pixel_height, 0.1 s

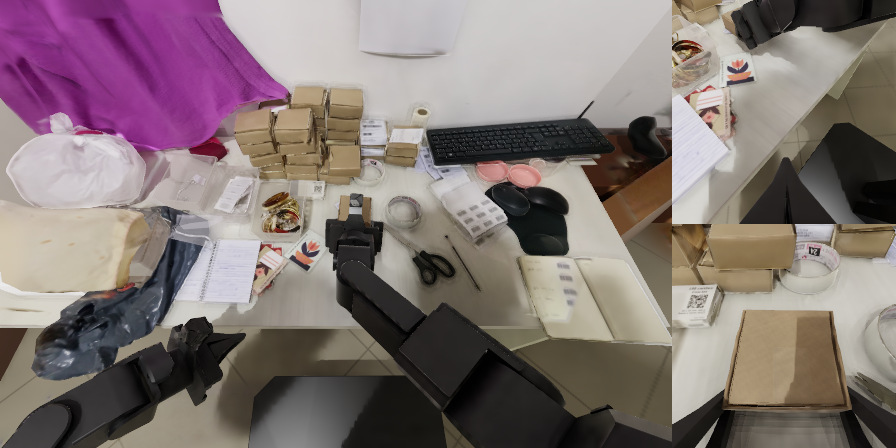R 36 605 366, 5 57 82, 100 0 -7, 77. L -168 523 95, 63 58 53, 64 0 -77, 0. Base. Camera 624, -1 86 52, 100 1 0

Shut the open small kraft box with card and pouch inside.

R354224019500500500499 L238338101500500500540 B500500500
